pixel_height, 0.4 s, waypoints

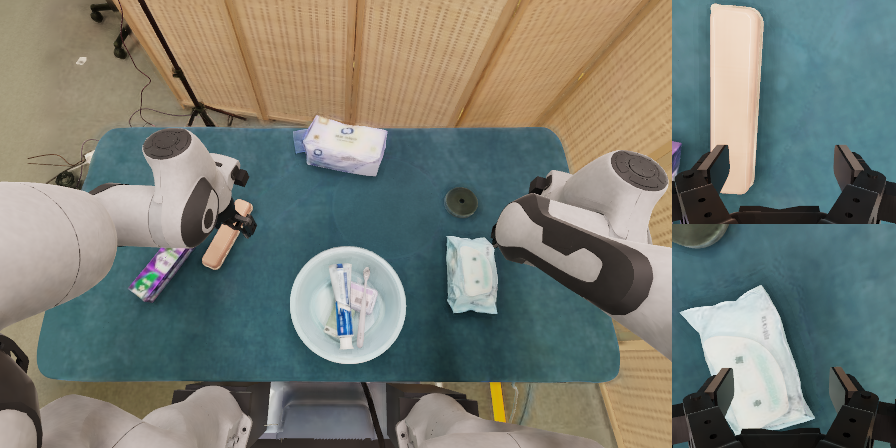R 385 707 223, 0 100 0, 94 0 -34, 65. L -246 748 283, 1 100 -4, 95 -2 -30, 70. Camera 858, 0 93 37, 100 0 0

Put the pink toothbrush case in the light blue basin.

R514247151500500500500 L221222081504510501501
